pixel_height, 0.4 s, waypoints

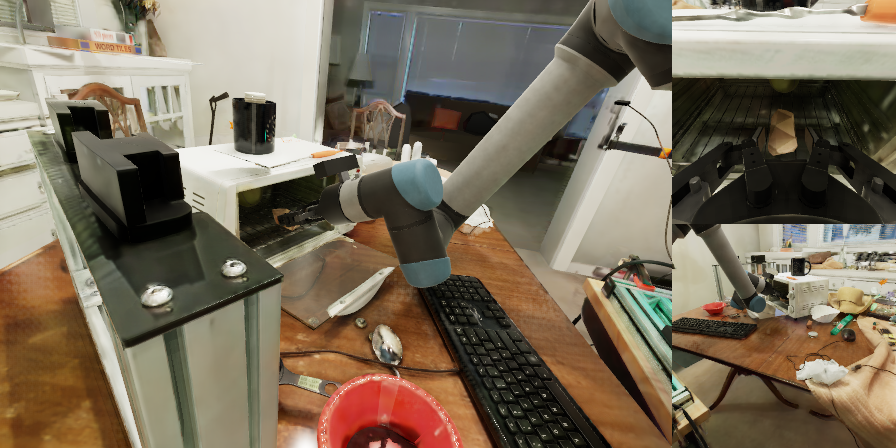R -53 285 603, -68 50 54, 62 0 78, 52. Camera 378, 5 44 90, 99 -11 0

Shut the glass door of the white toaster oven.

R306210117500500500501
